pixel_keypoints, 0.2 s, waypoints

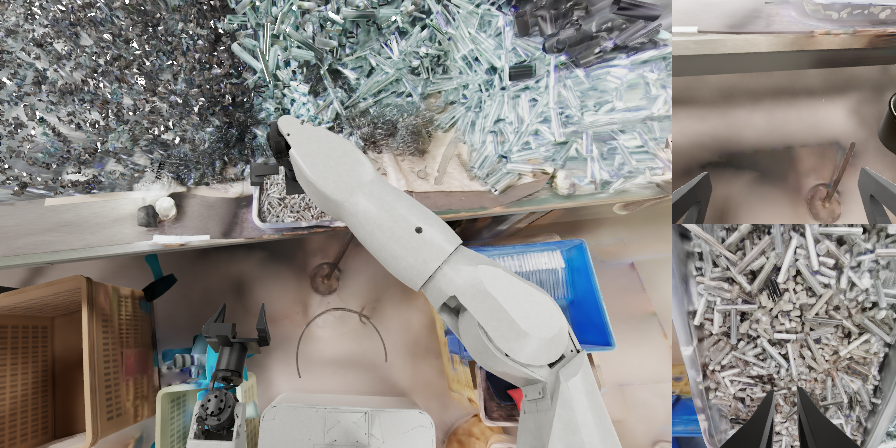R -68 -85 799, 3 28 96, -9 -96 28, 14. L -211 193 808, 4 -77 64, 100 0 -6, 89. Camera 1378, -3 -29 -96

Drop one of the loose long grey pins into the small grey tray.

R455423495463469494462443497 L397705499
